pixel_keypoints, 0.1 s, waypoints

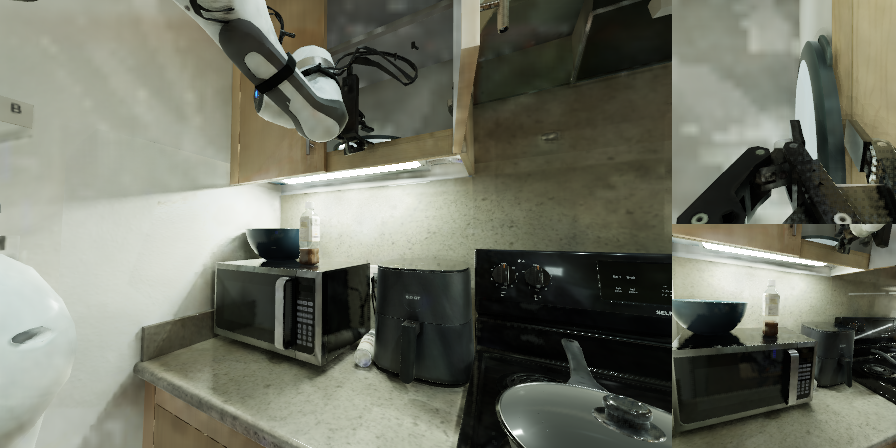R 96 -250 776, 74 4 67, -1 100 -5, 37. Camera 374, 1 -100 5

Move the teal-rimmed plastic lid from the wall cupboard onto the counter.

R503353500533365498533375500
